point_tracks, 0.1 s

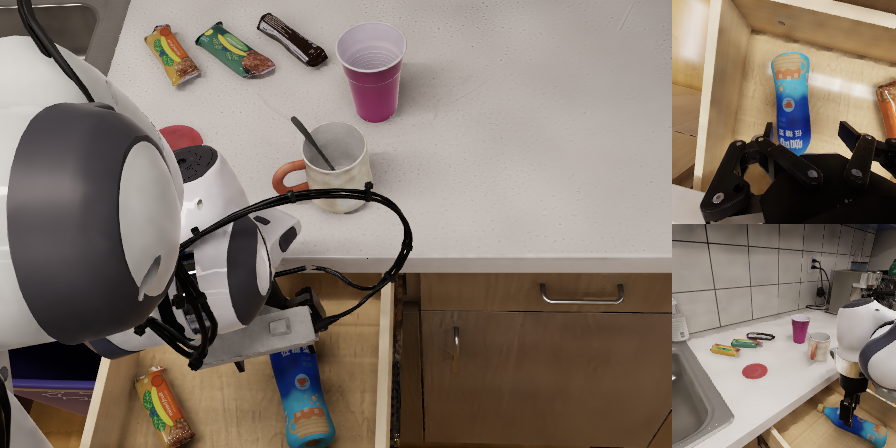R -73 167 1003, 21 65 73, -97 25 5, 87. Camera 841, -10 -56 -82
0: (249.9, 301.5, 0.916)
1: (318.6, 346.9, 1.001)
2: (236.3, 368.0, 1.006)

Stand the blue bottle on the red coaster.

0: (257.3, 294.9, 0.924)
1: (325.8, 340.6, 1.007)
2: (244.3, 364.1, 1.011)
